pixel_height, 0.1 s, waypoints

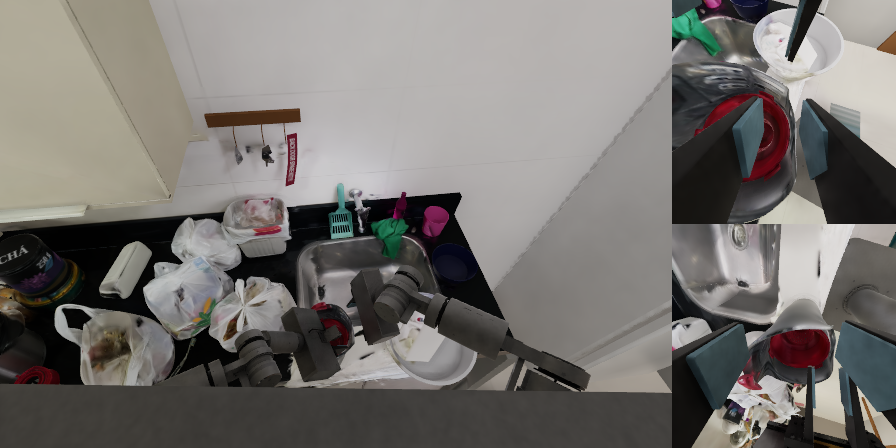R 66 782 339, -27 95 13, 25 21 -95, 67. L 15 805 285, 59 77 27, 41 0 -91, 28. Base. Camera 1253, 1 77 64, 100 -1 0

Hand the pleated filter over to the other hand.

R366308533496515499507 L331336512506496492499 B500500499
